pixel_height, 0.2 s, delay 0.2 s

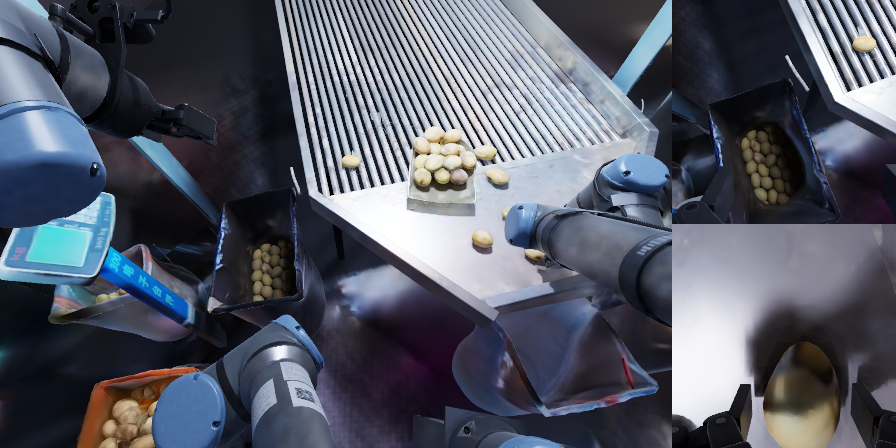R 454 735 315, 0 100 0, -19 0 -98, 62. L -253 337 350, 10 89 45, 99 -2 -17, 87. Camera 755, -6 87 49, 100 7 0

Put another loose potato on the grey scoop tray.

R541251020500500500460 L188138418500500500501
